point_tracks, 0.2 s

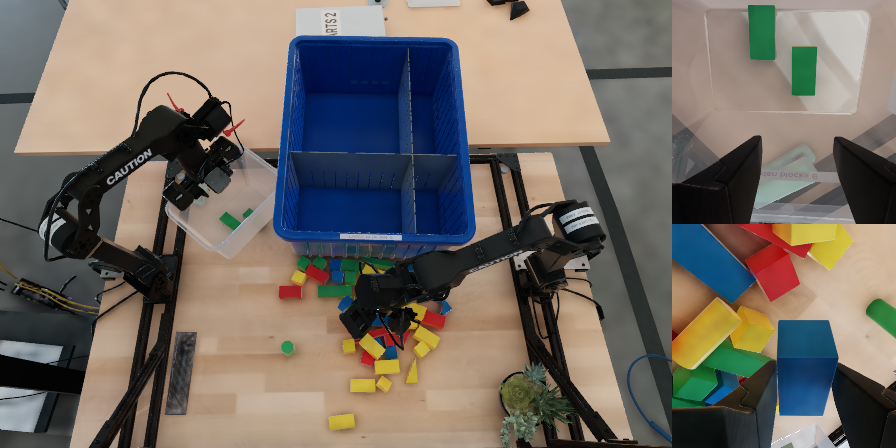R 46 187 940, -52 38 77, -63 44 -64, 27. L -292 -87 995, 4 39 92, -62 73 -28, 39. Camera 1037, -1 -42 -91
0: (390.1, 295.0, 0.848)
1: (362.9, 302.4, 0.955)
2: (350.3, 314.5, 0.925)
10: (194.0, 160.3, 0.885)
11: (202.8, 196.2, 0.987)
12: (220.4, 178.4, 1.004)

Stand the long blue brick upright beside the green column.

0: (381.7, 295.7, 0.854)
1: (349.7, 309.2, 0.947)
2: (343.5, 312.3, 0.933)
10: (193.9, 160.3, 0.885)
11: (202.7, 196.1, 0.987)
12: (220.3, 178.5, 1.003)
